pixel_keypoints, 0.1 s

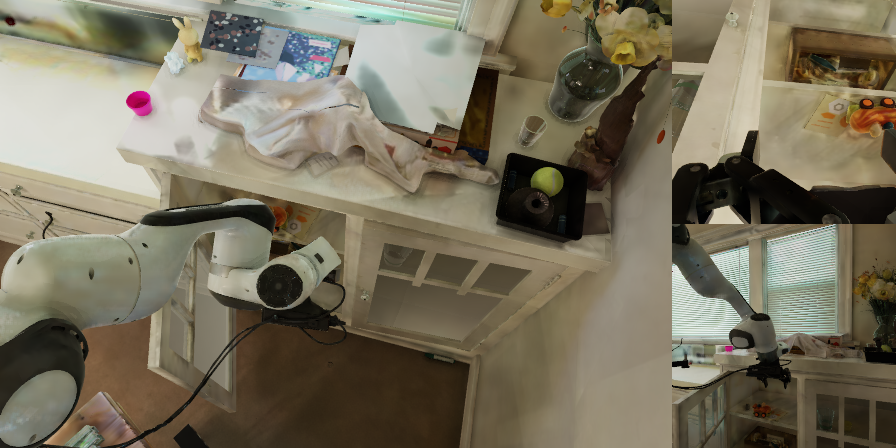R -63 102 1061, 8 1 100, -99 -12 8, 88. Camera 887, 0 -45 -89

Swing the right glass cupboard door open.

R484578522512568520467560519
